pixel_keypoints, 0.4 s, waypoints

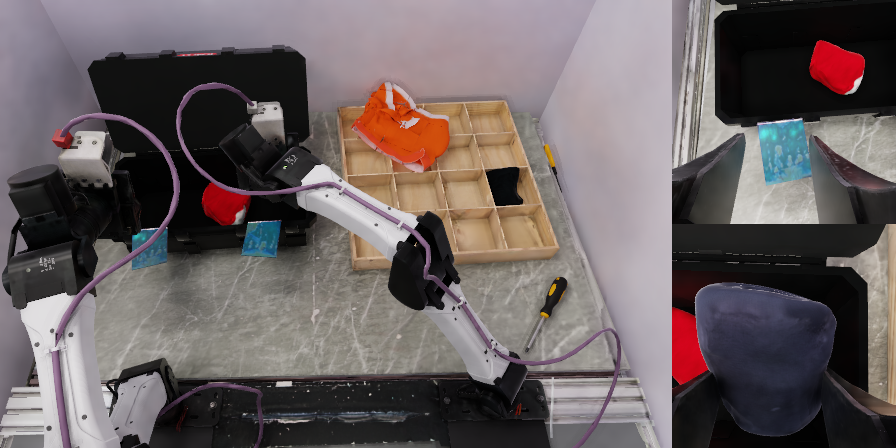R -135 -110 977, -14 -39 91, 99 -12 10, 70. L -353 -32 779, -3 -49 87, 100 0 4, 50. Camera 949, 2 -52 -85

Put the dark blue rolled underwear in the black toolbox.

R434465583417448580454443577 L254529500309471500263471500
